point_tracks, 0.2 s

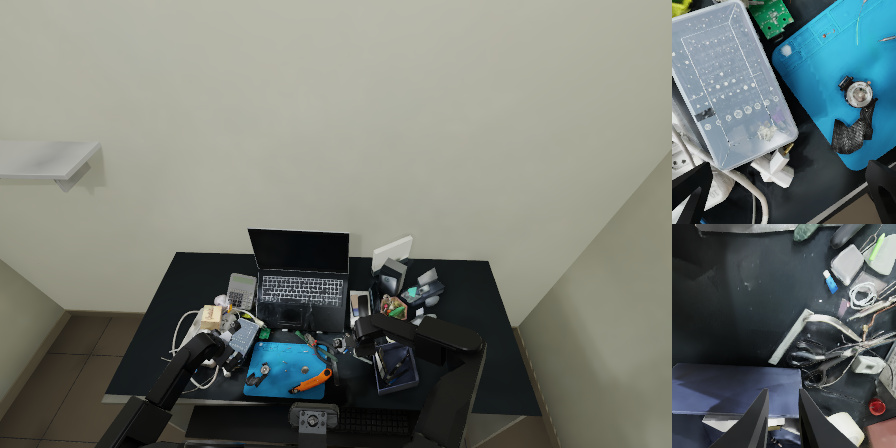R 97 459 1154, 2 68 73, -14 -72 68, 18. L -372 456 1132, 23 46 86, 77 45 -45, 99. Camera 1257, -2 -69 -72
0: (364.1, 336.3, 1.067)
1: (363.9, 355.7, 1.141)
2: (361.8, 345.2, 1.167)
10: (212.3, 347.7, 1.030)
11: (242.0, 362.9, 1.105)
12: (221.3, 341.7, 1.160)

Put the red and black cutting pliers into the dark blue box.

0: (344.8, 329.4, 1.095)
1: (345.0, 349.2, 1.169)
2: (344.8, 338.9, 1.196)
10: (212.3, 347.7, 1.030)
11: (242.0, 362.9, 1.106)
12: (221.3, 341.6, 1.160)
